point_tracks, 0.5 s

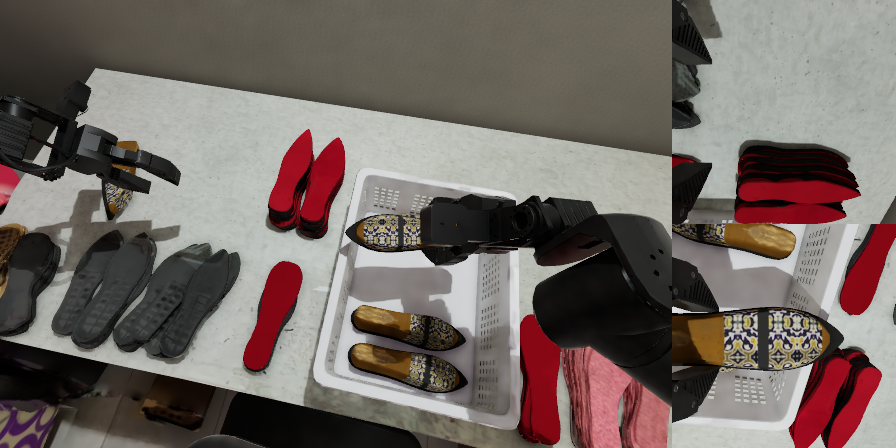R 166 16 645, -28 11 95, 1 -99 12, 53. L -341 -79 732, 50 30 81, 86 -12 -49, 89. Camera 801, 0 -44 -90
0: (474.2, 226.4, 0.531)
1: (430.6, 254.2, 0.641)
2: (429.9, 212.7, 0.649)
10: (104.5, 157.7, 0.635)
11: (183.4, 179.5, 0.705)
12: (148.8, 189.2, 0.759)

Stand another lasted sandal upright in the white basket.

0: (487.5, 200.7, 0.556)
1: (450.5, 238.9, 0.657)
2: (452.0, 223.1, 0.671)
10: (90.4, 146.5, 0.678)
11: (148.5, 165.1, 0.800)
12: (99.7, 171.7, 0.792)
